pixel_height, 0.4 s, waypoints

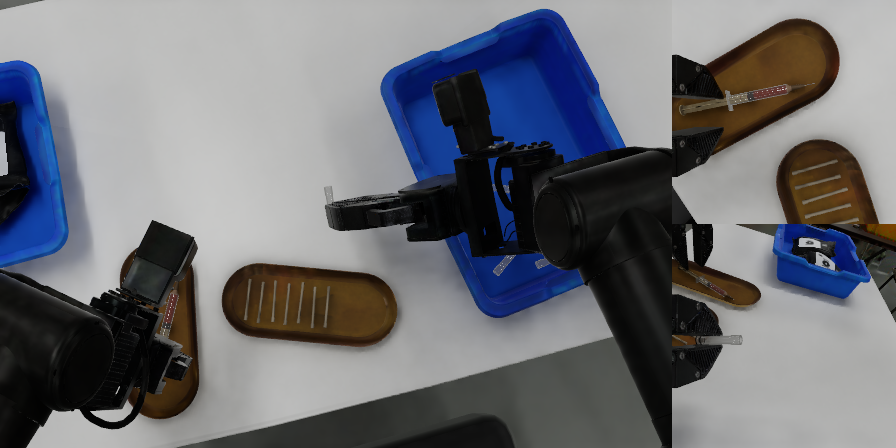R 4 914 188, -75 66 7, 63 67 39, 8. L -199 973 35, 1 100 2, 92 0 -40, 26. Camera 1021, 0 98 19, 100 0 0

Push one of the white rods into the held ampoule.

R340214107500500500492 L209337051508594505495
